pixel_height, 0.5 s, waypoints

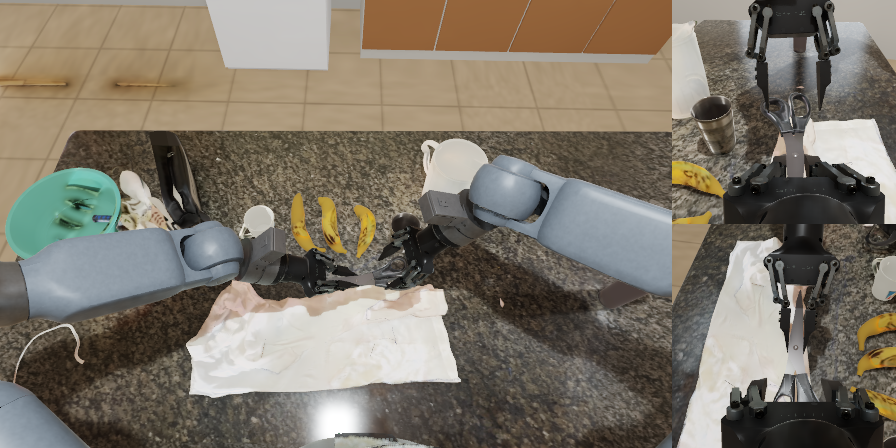R 96 724 293, -50 86 -8, -15 1 99, 60. L 38 755 289, 81 59 6, 8 0 -100, 20. Camera 889, 0 87 49, 100 0 0

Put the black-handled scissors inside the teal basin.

R392268183501500500501 L354281133500499500480
